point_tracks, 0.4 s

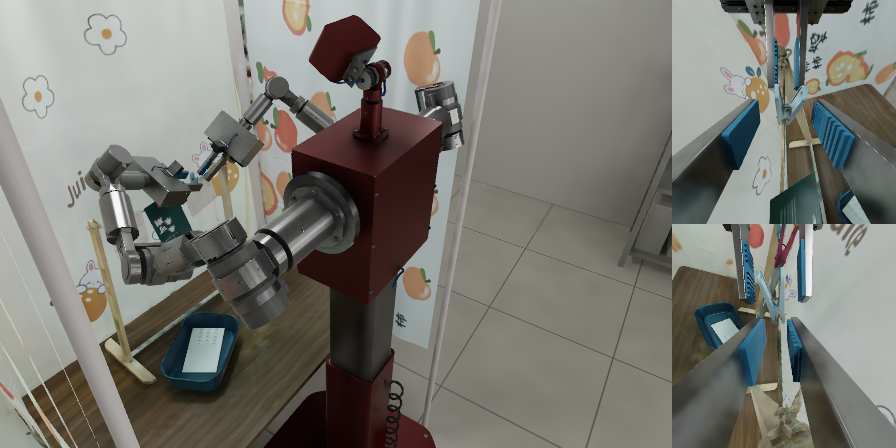R -357 -139 1385, -63 77 0, -74 -61 28, 19. L -389 -115 1352, 40 -8 91, 74 62 -27, 46. Camera 1142, 0 -82 -58
0: (233.4, 139.4, 1.385)
1: (210.4, 177.5, 1.380)
2: (200.9, 169.3, 1.390)
10: (158.0, 180.8, 1.242)
11: (198.6, 188.3, 1.343)
12: (182.1, 173.6, 1.360)

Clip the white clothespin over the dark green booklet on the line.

0: (234.9, 137.1, 1.382)
1: (213.9, 177.0, 1.374)
2: (200.2, 165.2, 1.390)
10: (157.7, 179.0, 1.237)
11: (198.4, 186.7, 1.338)
12: (182.0, 172.0, 1.355)
